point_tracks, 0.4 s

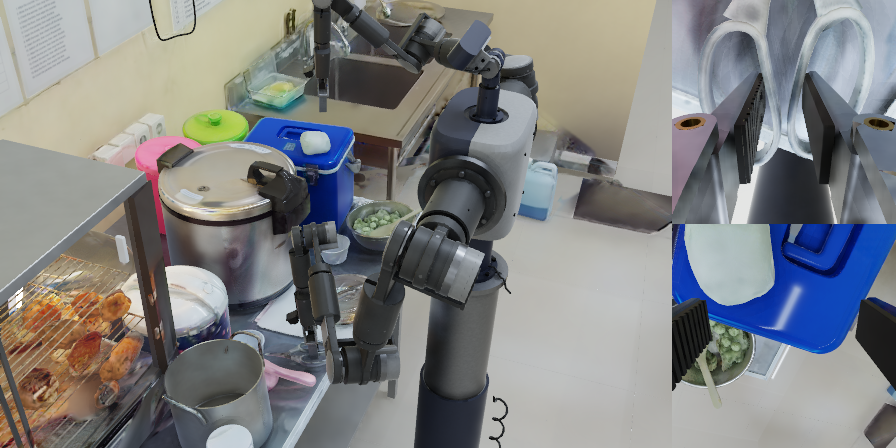R -41 -357 2289, -1 73 68, -6 -68 73, 72. L -56 318 1952, 10 85 51, -1 -51 86, 21. Camera 1426, 0 -83 -56
0: (322.3, 68.0, 2.207)
1: (323.0, 112.3, 2.255)
2: (321.6, 94.4, 2.323)
10: (308.2, 312.5, 1.891)
11: (314.0, 345.2, 1.970)
12: (313.8, 355.7, 1.935)

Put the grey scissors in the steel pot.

0: (322.3, 68.0, 2.207)
1: (323.0, 112.5, 2.255)
2: (321.5, 94.3, 2.323)
10: (300.6, 281.3, 1.831)
11: (306.6, 318.6, 1.902)
12: (307.2, 323.6, 1.885)
